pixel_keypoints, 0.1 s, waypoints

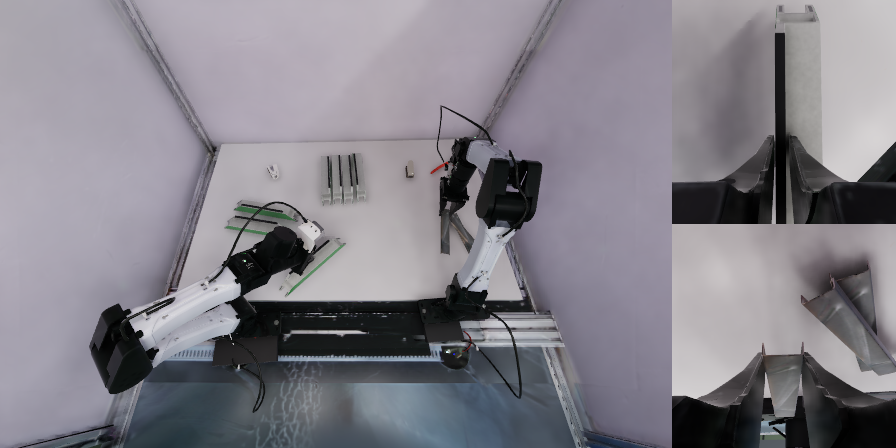R 381 -46 919, -1 58 82, 98 17 -11, 25. L -78 96 801, 56 -15 81, 70 62 -37, 7. Camera 852, -3 -49 -87

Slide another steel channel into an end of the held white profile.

R594447489579477496584481496 L449555542483543515480536511
